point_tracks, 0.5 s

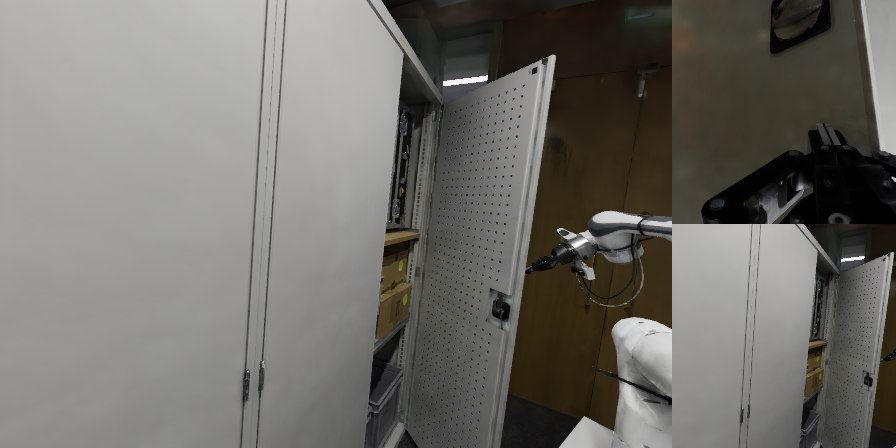R 734 184 1111, -78 52 34, -37 6 -93, 0. Camera 630, 8 -99 -9
0: (559.0, 256.6, 1.070)
1: (525.8, 271.0, 1.121)
2: (527.0, 272.1, 1.102)

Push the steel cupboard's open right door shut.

0: (551.1, 255.2, 1.095)
1: (518.7, 269.0, 1.141)
2: (520.2, 270.1, 1.122)
